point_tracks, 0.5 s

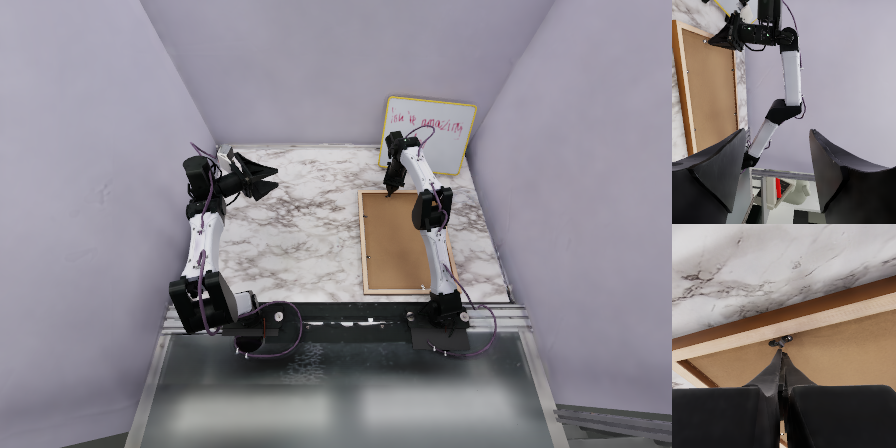R 218 -132 1132, 1 38 93, 94 30 -13, 0. L -183 -136 803, 78 -47 41, 14 -50 -85, 60. Camera 959, 1 -49 -87
0: (395.3, 175.6, 1.021)
1: (387.5, 190.8, 1.134)
2: (392.3, 192.2, 1.131)
10: (233.4, 194.4, 0.754)
11: (271.6, 167.2, 0.769)
12: (273.1, 185.2, 0.837)

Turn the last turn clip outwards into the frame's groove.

0: (394.5, 175.3, 1.019)
1: (386.7, 190.1, 1.132)
2: (391.5, 191.6, 1.130)
10: (233.5, 194.5, 0.754)
11: (271.6, 167.2, 0.769)
12: (273.1, 185.4, 0.837)
